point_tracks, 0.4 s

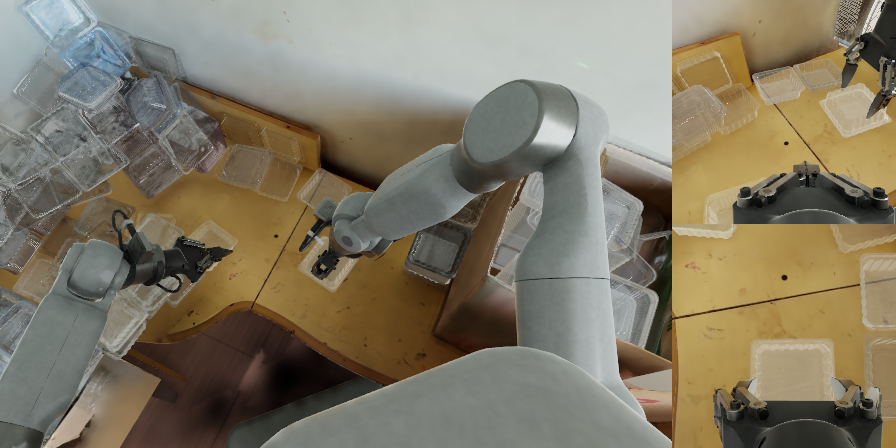R -18 78 1106, -21 28 94, 57 -74 35, 84. L -222 59 1033, 62 -9 78, 56 75 -35, 0. Camera 1080, 0 -43 -90
0: (339.7, 246.0, 0.994)
1: (314.4, 277.1, 1.088)
2: (341.3, 241.3, 1.124)
10: (180.1, 260.6, 0.940)
11: (232.0, 255.9, 1.030)
12: (227.4, 248.5, 1.037)

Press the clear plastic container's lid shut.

0: (339.8, 240.5, 0.969)
1: (314.2, 272.3, 1.063)
2: (341.0, 236.8, 1.099)
10: (180.3, 260.6, 0.940)
11: (232.1, 255.8, 1.030)
12: (227.5, 248.4, 1.037)
